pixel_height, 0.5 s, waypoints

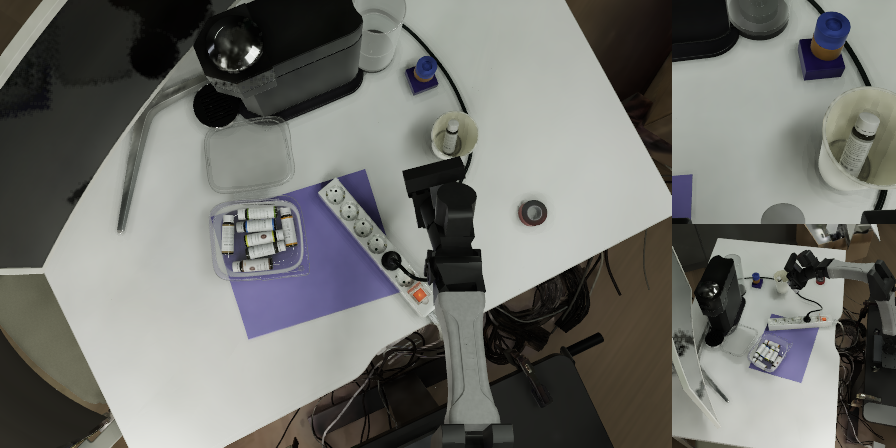R 165 1143 126, -12 69 71, 97 -8 24, 19. Camera 1303, 0 100 6, 100 0 0

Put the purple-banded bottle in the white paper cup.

R450178187509523507481
